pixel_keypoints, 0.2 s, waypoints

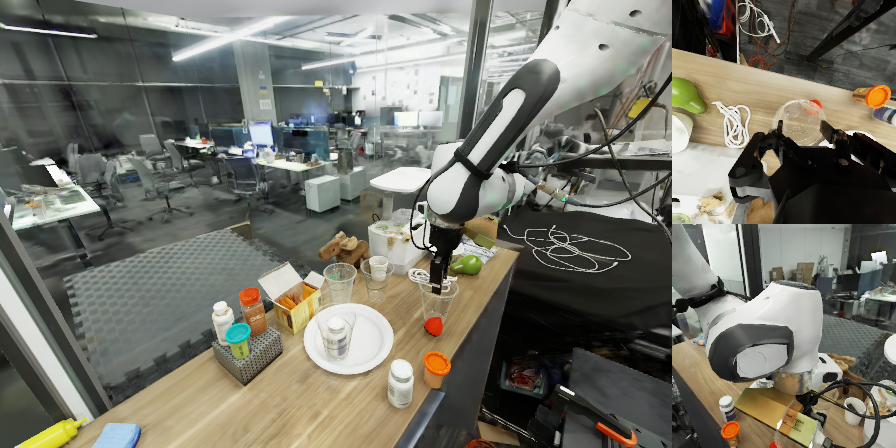R 260 149 690, 5 92 39, -52 36 -78, 62. Camera 541, -5 -92 -40

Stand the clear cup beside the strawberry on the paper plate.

R606529513605579509597603519
